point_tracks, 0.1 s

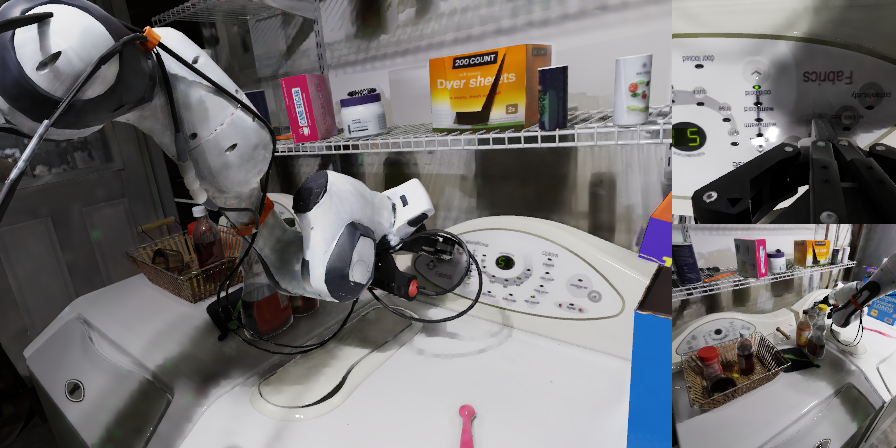R 206 55 817, 71 29 64, -63 -13 76, 0. Camera 416, -13 -95 -29
0: (407.8, 235.8, 0.740)
1: (451.4, 254.8, 0.809)
2: (442.5, 252.7, 0.825)

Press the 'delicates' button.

0: (409.5, 232.6, 0.716)
1: (454.6, 252.7, 0.784)
2: (445.5, 250.5, 0.800)
